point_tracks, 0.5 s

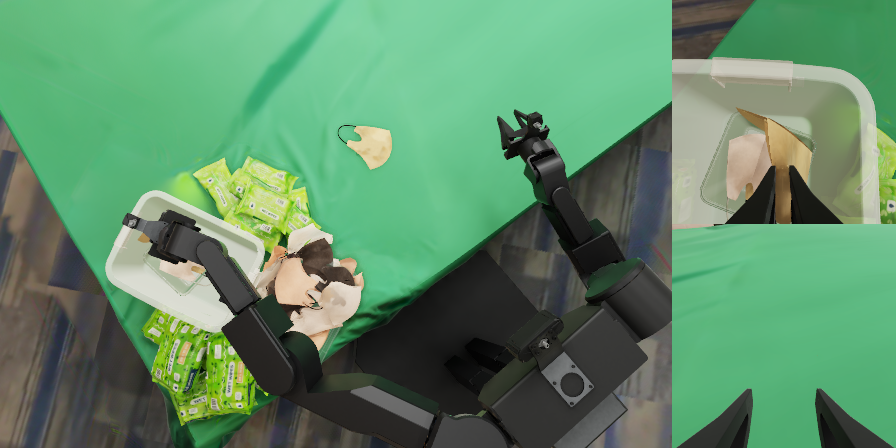R 418 -258 1322, -35 -80 48, 93 -37 6, 42. L -387 19 1212, -53 -10 84, 37 -92 12, 8. Camera 1437, 0 -12 -99
0: (534.7, 154.3, 1.264)
1: (497.0, 122.3, 1.320)
2: (520.0, 113.1, 1.324)
10: (177.2, 239.2, 1.111)
11: (164.7, 226.8, 1.214)
12: (159.5, 238.5, 1.211)

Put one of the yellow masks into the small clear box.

0: (534.5, 154.4, 1.264)
1: (496.8, 122.3, 1.320)
2: (520.0, 113.2, 1.324)
10: (183.7, 243.9, 1.182)
11: (172.4, 235.3, 1.287)
12: (169.2, 243.3, 1.284)
